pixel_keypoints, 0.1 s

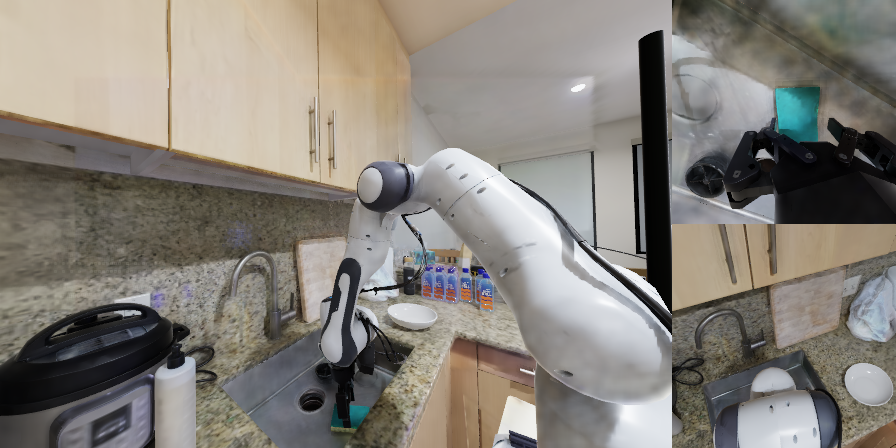R 42 569 632, 17 99 -4, -19 -1 -98, 88. Camera 590, -2 -100 1

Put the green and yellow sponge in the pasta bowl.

R508725507517764506512811507
